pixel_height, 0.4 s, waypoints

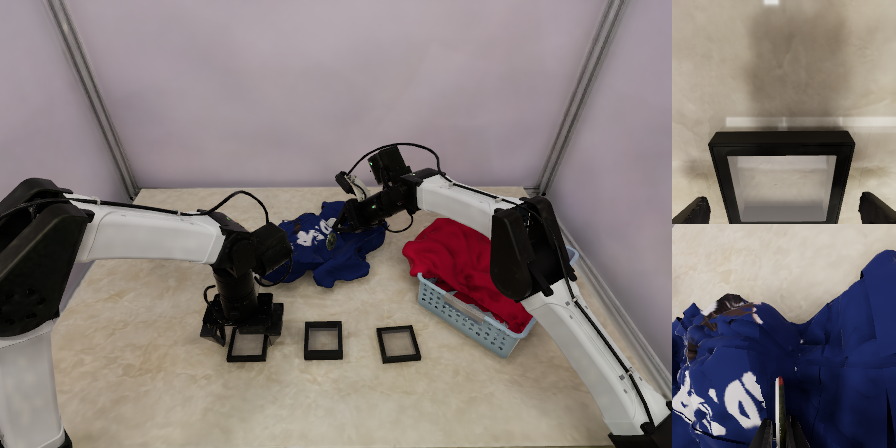R 6 588 695, -72 65 24, 62 46 63, 7. L -162 621 417, -1 100 -2, 100 1 2, 82. Camera 648, 0 64 77, 100 0 0

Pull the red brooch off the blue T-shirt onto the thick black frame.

R339227057500500500493 L244313089500500501499
